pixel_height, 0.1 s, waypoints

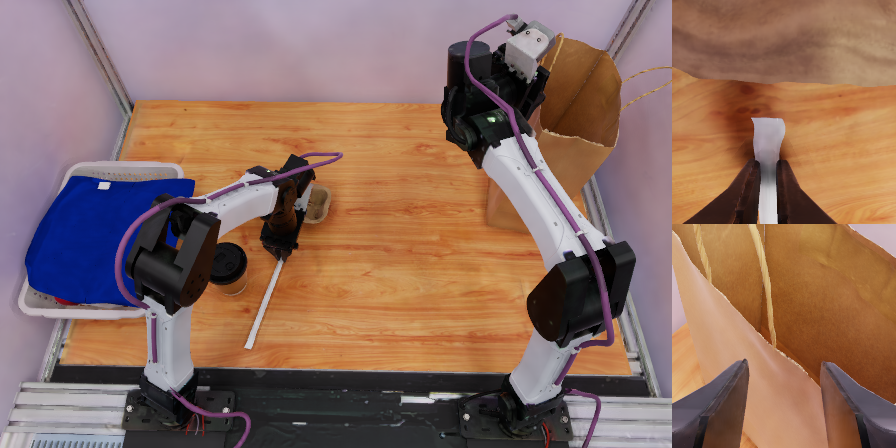R 328 597 621, 81 10 58, 58 -3 -81, 39. L -118 944 490, 2 99 14, 96 2 -27, 8. Camera 959, 0 86 51, 100 0 0

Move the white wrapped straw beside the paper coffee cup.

R531090362500500500501 L283254015500500500495
